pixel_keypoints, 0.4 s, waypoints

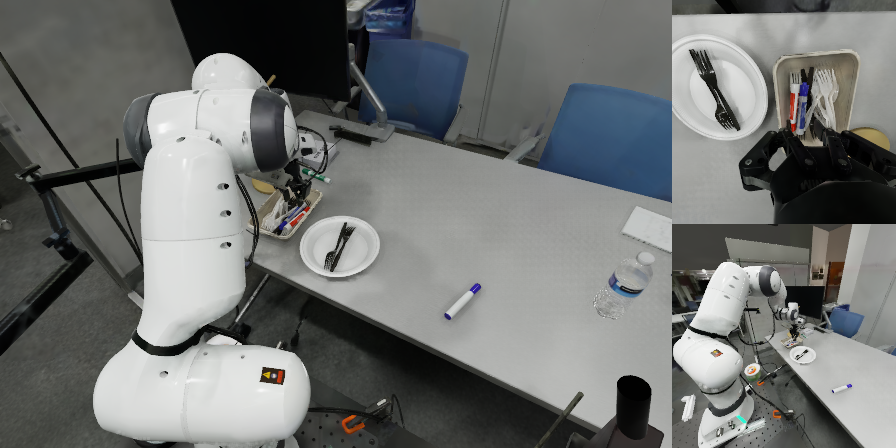R -124 -70 1175, 8 68 73, -85 -33 40, 46. Camera 866, -8 -70 -71

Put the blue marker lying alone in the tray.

R502446411516504412494489421
